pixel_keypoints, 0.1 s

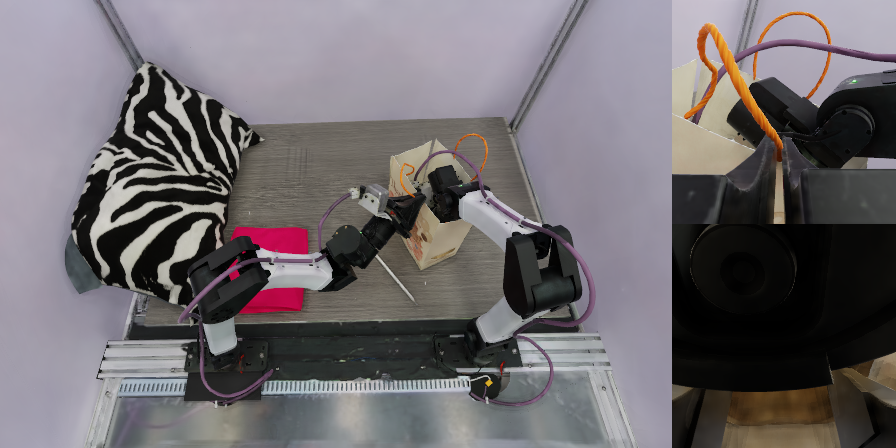R 264 46 995, -9 29 95, 92 -34 19, 63. L 178 -58 792, 63 -77 3, 59 46 -67, 4. Camera 952, -3 -50 -87

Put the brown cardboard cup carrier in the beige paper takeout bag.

R613509514581537512614516514 L547524500585462503579457497
